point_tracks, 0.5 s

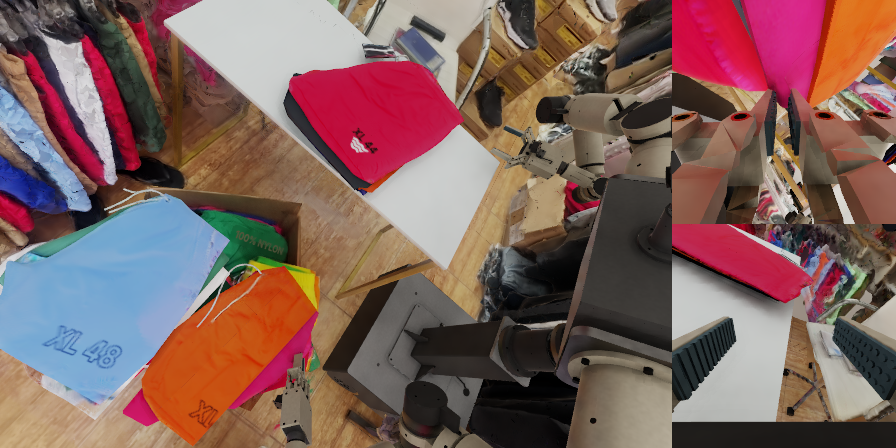R 485 -257 1034, -85 -49 20, 52 -84 15, 76. L -90 339 849, -6 -46 88, -26 -85 -46, 9. Camera 914, 38 -32 -87
0: (536.6, 156.5, 1.011)
1: (490.8, 151.1, 1.027)
2: (505.2, 125.6, 1.042)
10: (297.4, 407.5, 0.743)
11: (297.6, 358.1, 0.842)
12: (301.3, 365.9, 0.856)

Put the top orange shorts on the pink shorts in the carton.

10: (291.8, 407.6, 0.741)
11: (298.1, 360.7, 0.846)
12: (299.9, 366.6, 0.854)
